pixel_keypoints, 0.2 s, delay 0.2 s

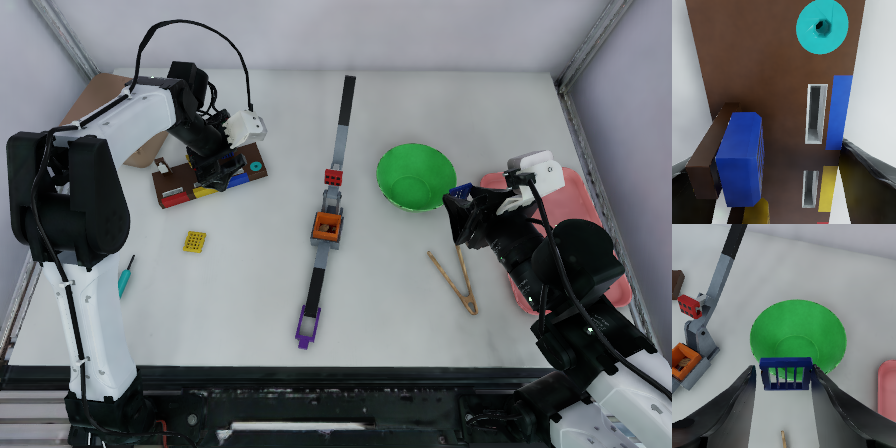R 188 -45 575, -34 -79 51, 94 -31 16, 35. L -247 -116 828, 29 27 92, 37 85 -37, 81. Camera 715, 2 -44 -90

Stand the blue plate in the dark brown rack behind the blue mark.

R674556500614461502640449499 L357390488398461481394410483
